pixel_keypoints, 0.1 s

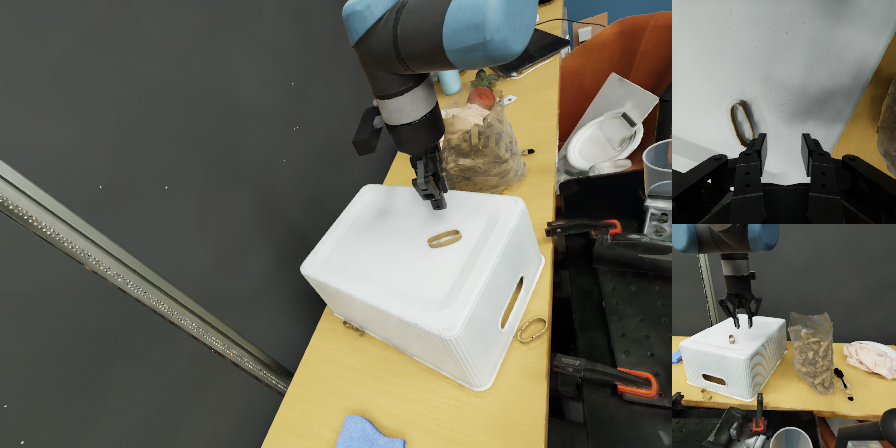R 169 -52 538, 44 67 60, 26 -73 63, 32. Camera 577, -48 -67 -57

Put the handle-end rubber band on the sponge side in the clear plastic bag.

R578416484606516478600486483
